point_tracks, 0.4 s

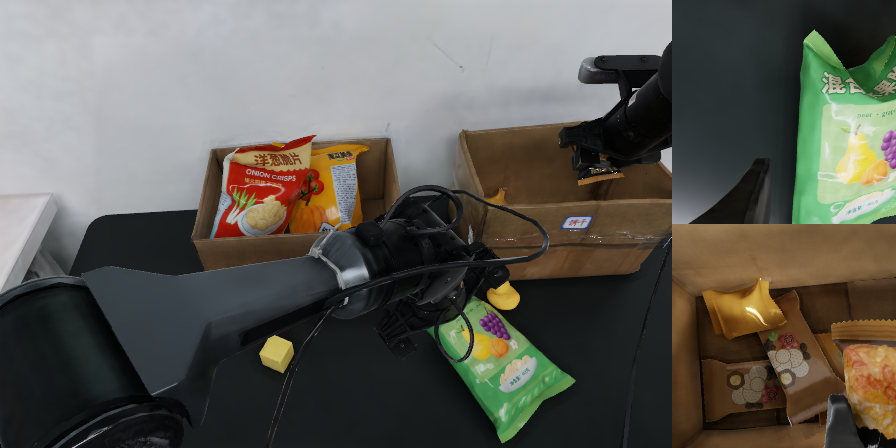R 351 -87 647, 6 26 96, 100 1 -7, 42. L 129 101 574, 30 36 89, 80 -60 -2, 100. Camera 656, -4 -67 -74
0: (647.6, 117.0, 0.532)
1: (573.7, 159.3, 0.649)
2: (621.0, 159.6, 0.645)
10: (432.1, 283.4, 0.468)
11: (484.5, 278.2, 0.573)
12: (403.7, 339.0, 0.575)

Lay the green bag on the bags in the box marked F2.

0: (657.0, 102.4, 0.545)
1: (581.5, 145.8, 0.662)
2: (625.8, 145.0, 0.660)
10: (453.6, 299.2, 0.480)
11: (498.4, 293.3, 0.587)
12: (420.4, 354.0, 0.584)
